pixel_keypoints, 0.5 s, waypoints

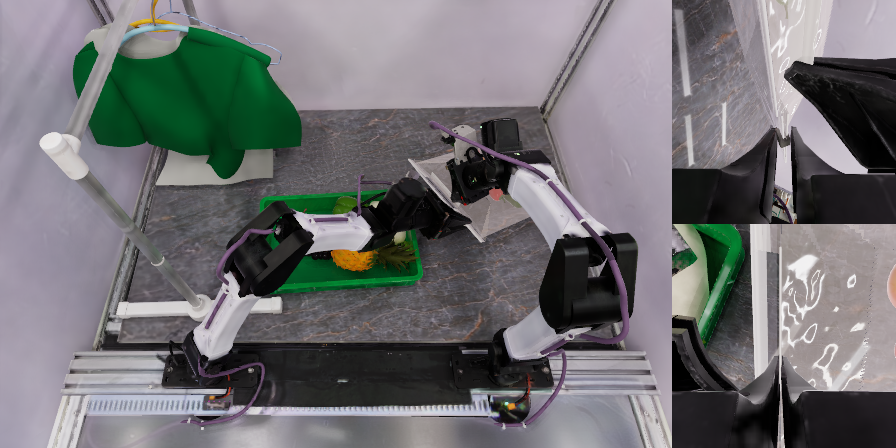R 269 -65 961, -32 1 95, 86 -43 29, 1. L 280 -6 943, 86 -14 49, 30 -65 -70, 9. Camera 942, -3 -50 -87

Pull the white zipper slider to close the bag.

R652450500616458502621454499 L585507499629491502624499495
